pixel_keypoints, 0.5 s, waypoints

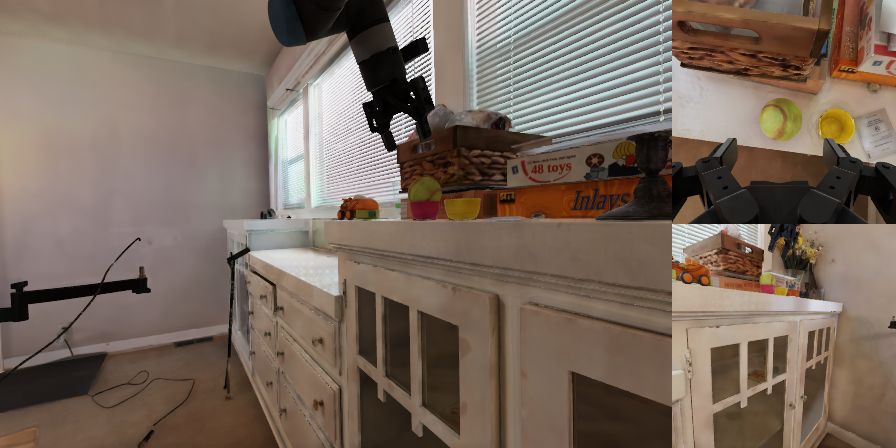R 132 -153 609, 38 89 25, 55 0 -84, 78. Camera 14, -3 -100 -3

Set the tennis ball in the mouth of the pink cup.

R549277497552382502592364494
